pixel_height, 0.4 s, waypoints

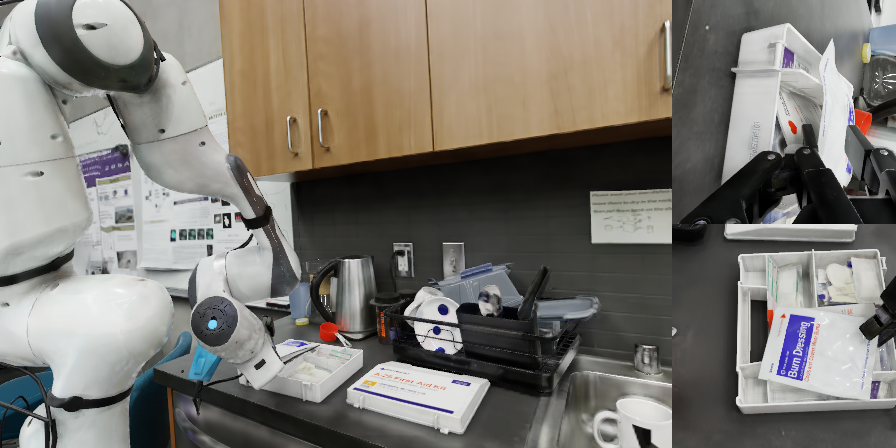R -170 312 850, 5 49 87, 16 -86 48, 29. Camera 382, 0 3 100, 100 6 0

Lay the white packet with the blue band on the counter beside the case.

R270355066499499500501
